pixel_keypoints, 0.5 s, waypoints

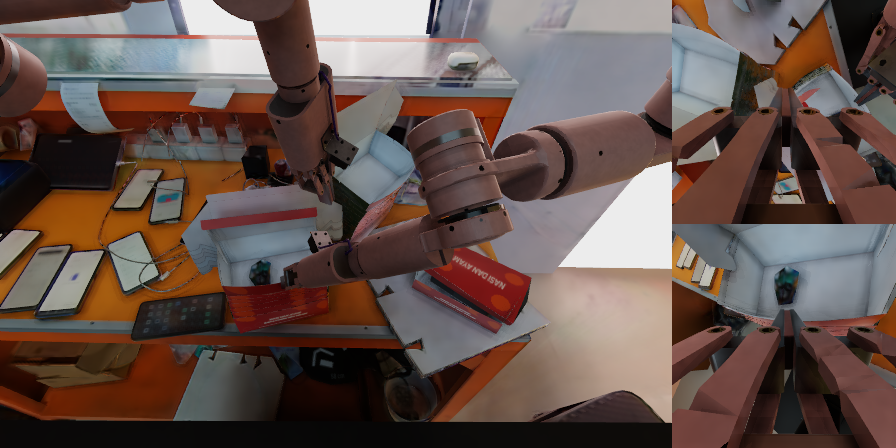R -76 92 513, -57 27 78, 81 1 59, 0. L -15 -44 486, 11 49 86, -43 81 -40, 0. Base. Head 0 46. Camera 595, 0 -69 -72

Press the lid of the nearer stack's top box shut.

R494568500 L414331520445437500448421506 B500500500 E500499
